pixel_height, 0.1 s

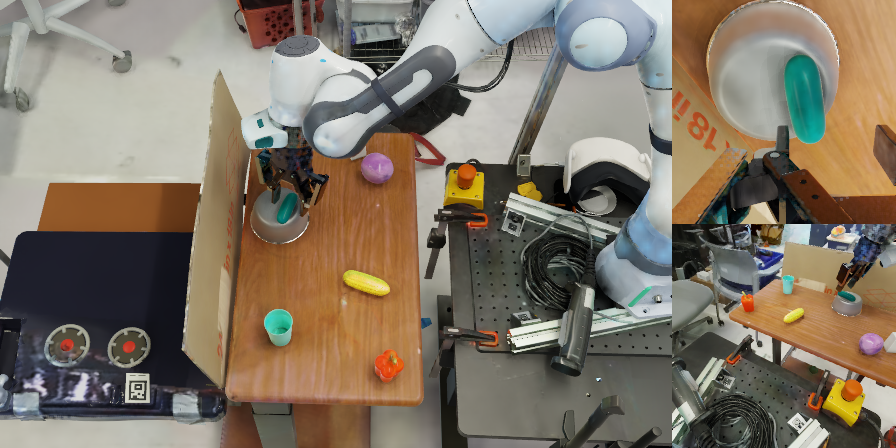R -86 1155 755, -8 97 -23, 87 -4 -48, 58. Camera 1250, 0 85 52, 100 0 0

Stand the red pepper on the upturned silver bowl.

R304222099506526497511
